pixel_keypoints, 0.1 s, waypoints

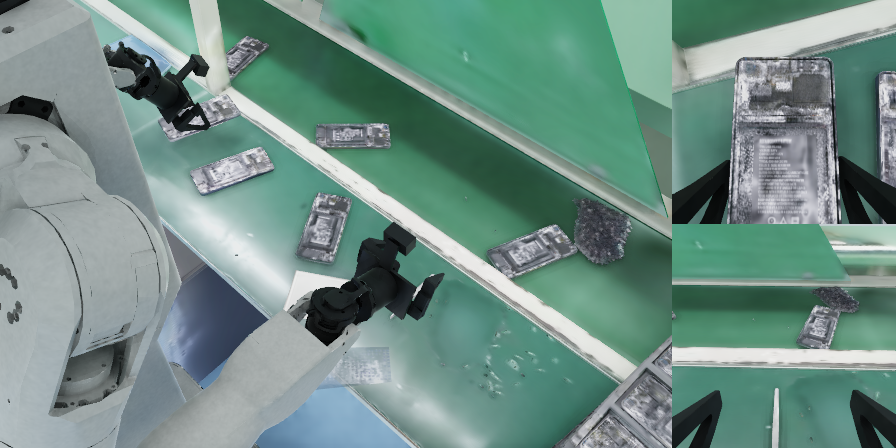R 128 63 1031, 65 -32 69, 73 53 -43, 89. L -297 -233 1373, 48 28 83, 52 68 -52, 75. Camera 997, 0 -62 -78

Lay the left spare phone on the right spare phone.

R534600499554530499605584500 L329313490376366495360336487
